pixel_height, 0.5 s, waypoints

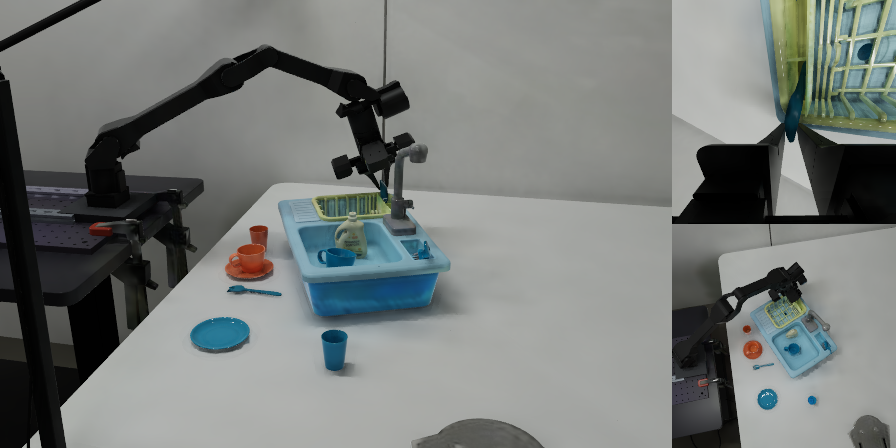R 103 462 1418, 30 94 18, -94 32 -10, 12. Camera 590, 0 37 93, 100 0 0

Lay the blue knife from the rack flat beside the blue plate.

R381157189502500492496
